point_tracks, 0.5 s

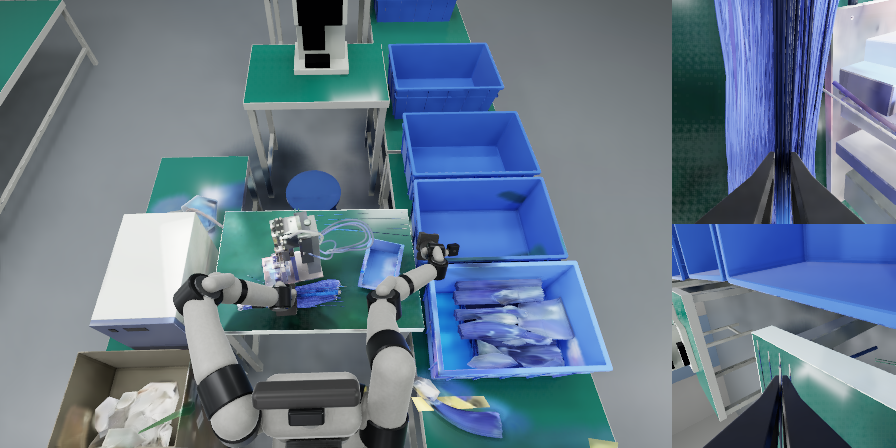R 328 51 1405, 4 -36 93, -8 93 36, 1. L -166 253 1304, -4 8 100, -6 -99 8, 10. Camera 1288, 0 -53 -85
0: (429.5, 251.3, 1.293)
1: (423.8, 235.1, 1.401)
2: (422.9, 240.3, 1.409)
10: (284.7, 300.9, 1.185)
11: (288.0, 292.4, 1.305)
12: (288.4, 301.0, 1.303)

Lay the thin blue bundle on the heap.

0: (435.7, 236.7, 1.253)
1: (424.8, 219.3, 1.357)
2: (425.1, 224.2, 1.366)
10: (283.1, 303.1, 1.155)
11: (286.7, 292.8, 1.276)
12: (287.4, 304.9, 1.272)
